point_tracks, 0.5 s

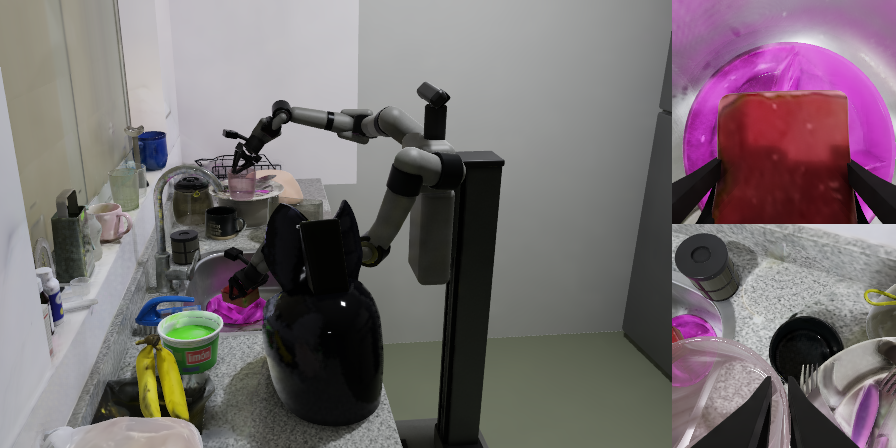R -336 -175 2201, -59 81 -1, -41 -29 87, 10. L -295 210 2025, -51 64 57, 53 -29 80, 65. Base. Camera 821, 0 -94 -34
0: (256.1, 142.0, 2.202)
1: (236.1, 172.3, 2.187)
2: (233.6, 170.3, 2.214)
10: (256.9, 268.8, 1.957)
11: (248.3, 287.5, 2.059)
12: (230.4, 297.9, 1.991)
base: (0.000, 0.000, 0.000)

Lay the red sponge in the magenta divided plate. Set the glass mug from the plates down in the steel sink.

0: (255.5, 144.3, 2.189)
1: (235.3, 174.5, 2.178)
2: (233.4, 173.2, 2.195)
10: (254.4, 278.5, 1.974)
11: (244.8, 297.2, 2.072)
12: (229.2, 306.4, 2.013)
